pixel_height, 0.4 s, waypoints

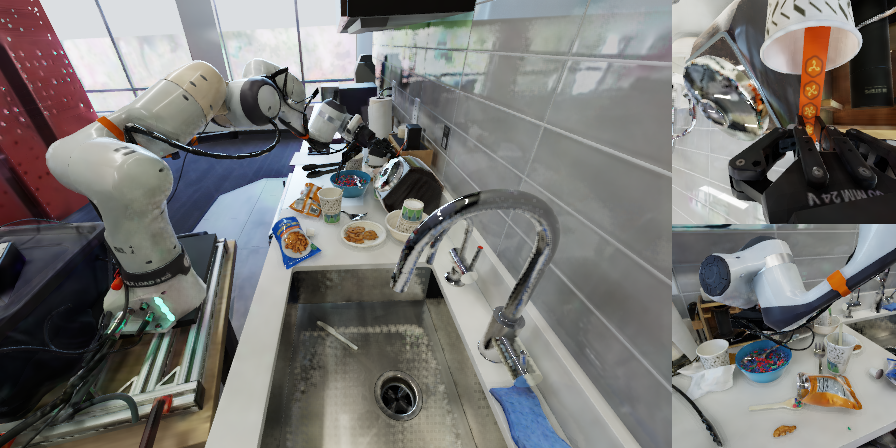R 205 369 994, 77 42 -47, 53 -3 85, 18. Camera 715, -2 55 83, 100 4 0

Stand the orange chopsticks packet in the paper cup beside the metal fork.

R391132445495501497482
